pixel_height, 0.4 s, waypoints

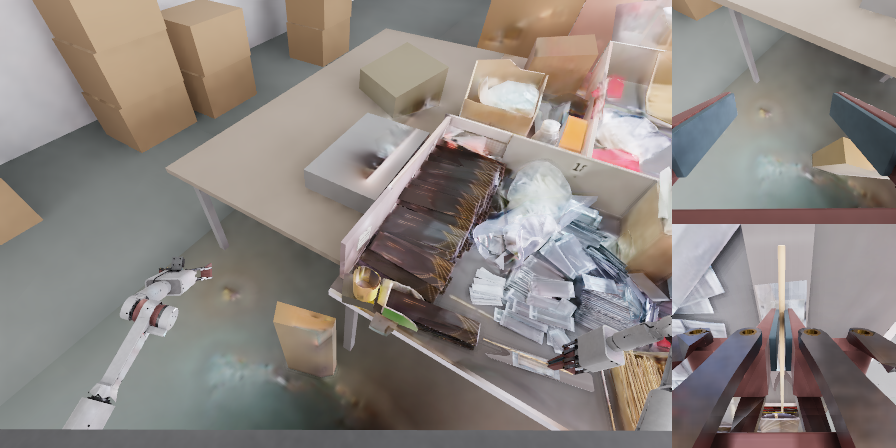R 609 919 295, -17 98 8, -40 0 -91, 4. L -412 796 533, -3 66 75, 100 0 3, 78. Base. Camera 955, 0 75 66, 100 0 0

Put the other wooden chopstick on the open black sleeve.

R553363037500500500496 L196267159 B500500500
